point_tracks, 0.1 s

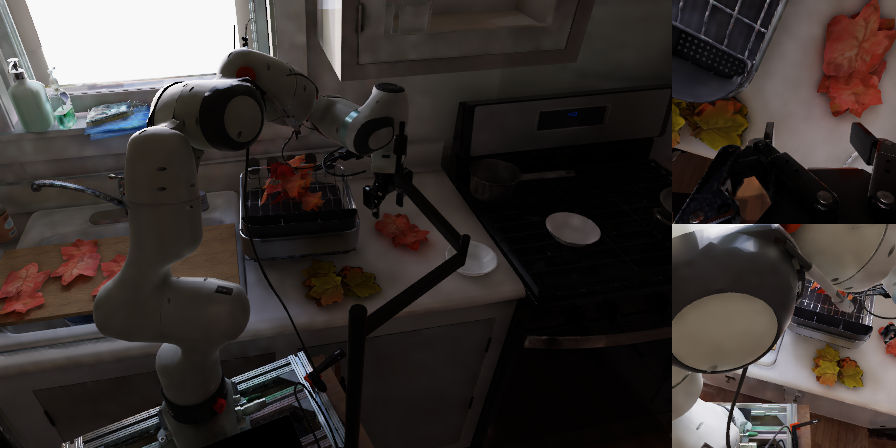R 135 -35 1314, 5 77 64, 82 -39 42, 75. Camera 936, 1 -79 -61
0: (388.5, 172.2, 1.237)
1: (373.3, 217.7, 1.294)
2: (401.6, 203.7, 1.333)

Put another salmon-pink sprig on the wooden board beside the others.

0: (408.5, 173.0, 1.308)
1: (391.8, 215.6, 1.365)
2: (420.7, 205.1, 1.398)
